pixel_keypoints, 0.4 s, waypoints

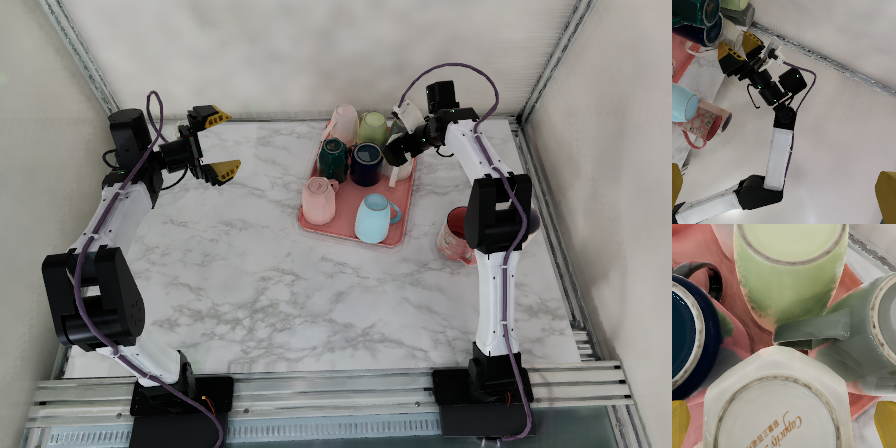R 167 -202 1121, -41 2 91, 73 -59 34, 92. L -206 -165 874, 86 -33 38, -5 -80 -60, 93. Camera 967, 1 -50 -87

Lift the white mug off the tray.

R592371507548405504580368508 L337401500391334498402416502
